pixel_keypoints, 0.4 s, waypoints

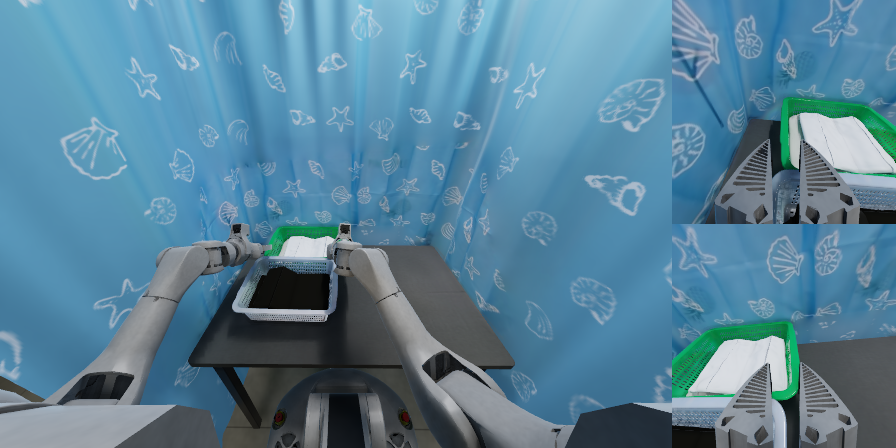R 9 102 835, -7 5 100, 99 10 6, 50. L -314 102 838, 6 5 100, 99 -9 -5, 49. Base. Camera 656, 0 -86 -51

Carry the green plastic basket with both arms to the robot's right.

R506532536494528531512530531 L418531535440528530422530530 B500500500
